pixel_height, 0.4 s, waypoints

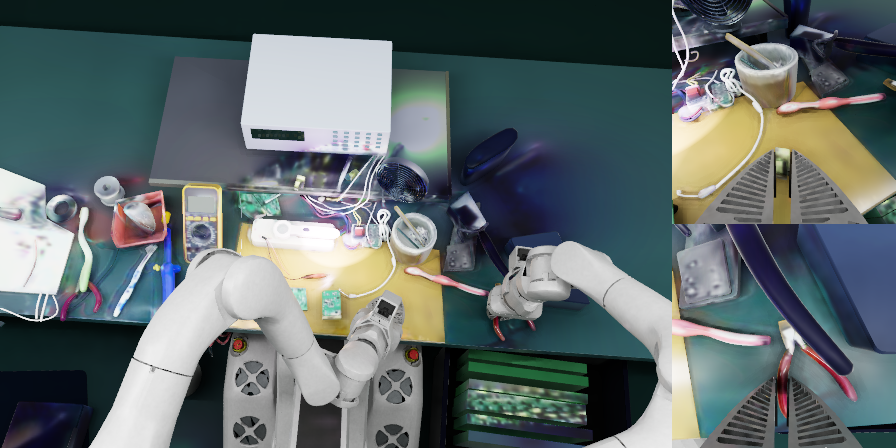R 383 1289 349, 1 100 5, 99 0 -14, 12. L 149 1281 375, 32 72 61, 88 1 -48, 16. Camera 1316, 2 92 40, 100 -2 0

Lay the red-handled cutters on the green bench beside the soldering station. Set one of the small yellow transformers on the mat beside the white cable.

R497313023500500500488 L393304027500500499484
